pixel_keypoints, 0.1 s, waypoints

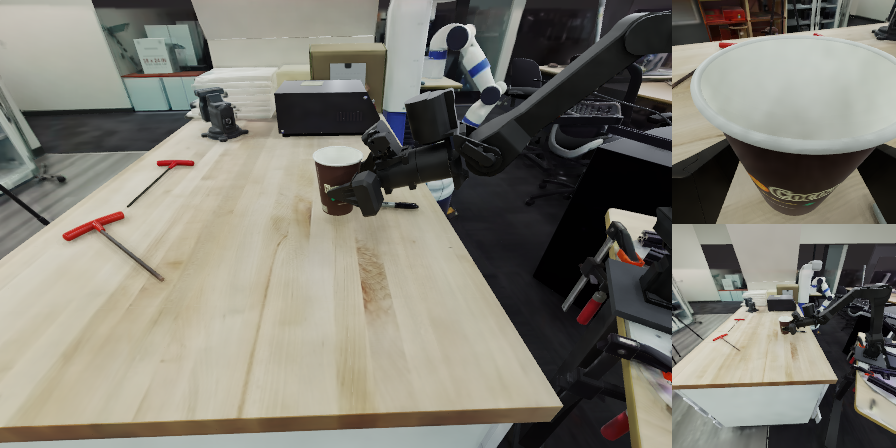R 9 -74 548, -88 13 46, 32 -53 78, 74. Camera 334, -1 -83 -56

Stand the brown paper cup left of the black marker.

R565433460489474457507436470
